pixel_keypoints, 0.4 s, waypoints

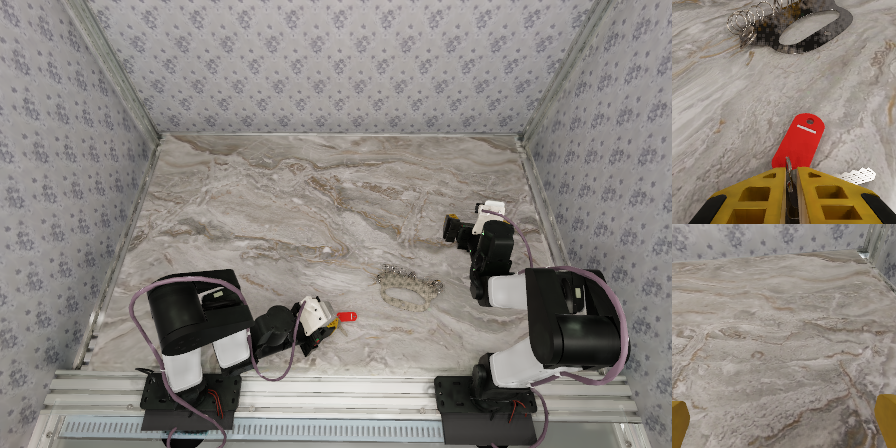R 337 -10 925, 14 -58 81, 99 11 -9, 93. L -6 218 871, 80 -13 59, 47 75 -47, 4. Camera 871, 0 -53 -85

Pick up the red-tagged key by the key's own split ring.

R646540500613490500663498500 L456660480499646501495636496
